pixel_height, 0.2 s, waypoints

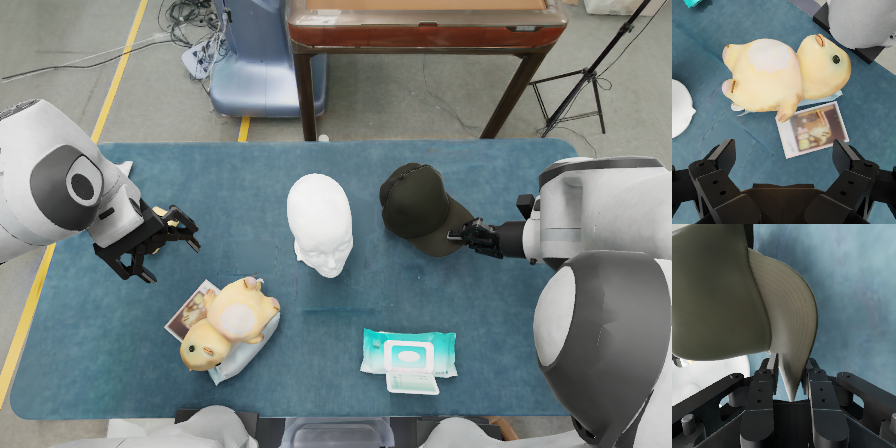R 270 767 297, -66 70 29, 63 72 -29, 20. L -307 638 201, 25 93 -28, -78 2 -63, 85. Camera 862, -1 92 40, 100 1 0

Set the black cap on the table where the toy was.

R460243072500500500506 L175263224
